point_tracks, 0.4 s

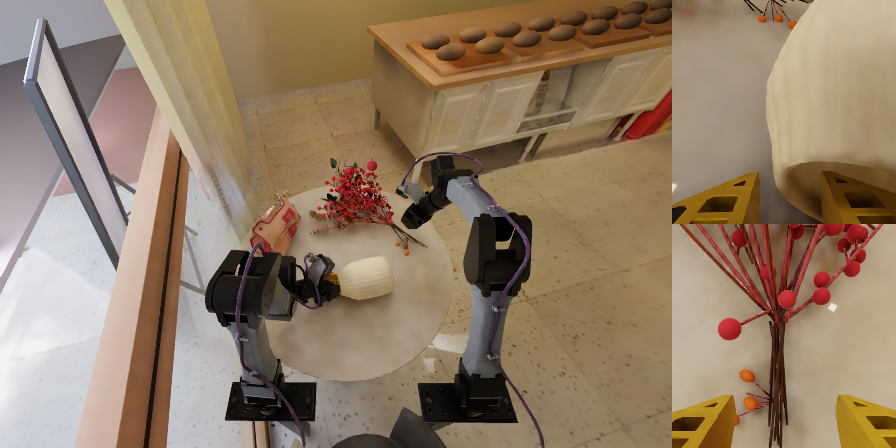R 230 -23 932, -37 33 87, 61 -61 50, 47. L 6 169 879, 85 -11 51, 50 47 -73, 25. Camera 820, -3 -63 -77
0: (434.3, 201.7, 0.828)
1: (403.9, 223.4, 0.915)
2: (414.4, 210.5, 0.949)
10: (301.2, 290.1, 0.818)
11: (342.1, 285.8, 0.863)
12: (334.4, 276.5, 0.896)

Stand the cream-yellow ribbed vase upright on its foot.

0: (434.3, 201.7, 0.828)
1: (403.9, 223.3, 0.915)
2: (414.3, 210.5, 0.948)
10: (303.5, 287.5, 0.819)
11: (343.5, 281.2, 0.867)
12: (336.7, 273.0, 0.894)
